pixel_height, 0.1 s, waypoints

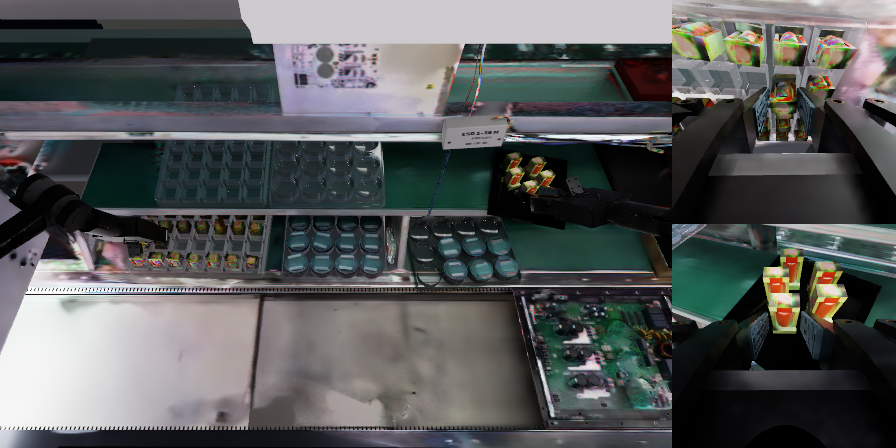R 454 791 576, -25 69 68, 94 0 34, 38. L -452 932 543, -1 91 41, -100 0 -2, 31. Camera 1016, 0 85 53, 100 0 0

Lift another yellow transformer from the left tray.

R538195232500500500501 L155236094499499500497
